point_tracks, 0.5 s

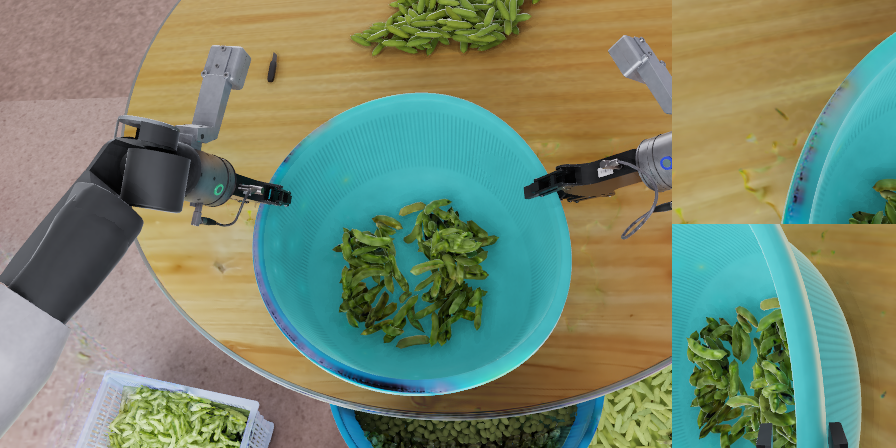R 258 -38 784, -52 20 83, 85 13 51, 32. L -89 -36 861, 35 10 93, 92 14 -37, 32. Camera 857, -19 -48 -86
0: (634.9, 166.5, 0.685)
1: (531.1, 189.9, 0.771)
2: (560.4, 196.4, 0.798)
10: (223.6, 183.3, 0.749)
11: (287.0, 199.5, 0.851)
12: (252.8, 194.8, 0.870)

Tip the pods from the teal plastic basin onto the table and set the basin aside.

0: (630.2, 169.4, 0.689)
1: (536.7, 194.9, 0.783)
2: (547.9, 197.3, 0.793)
10: (226.2, 184.2, 0.754)
11: (278.4, 198.8, 0.861)
12: (265.3, 197.0, 0.869)
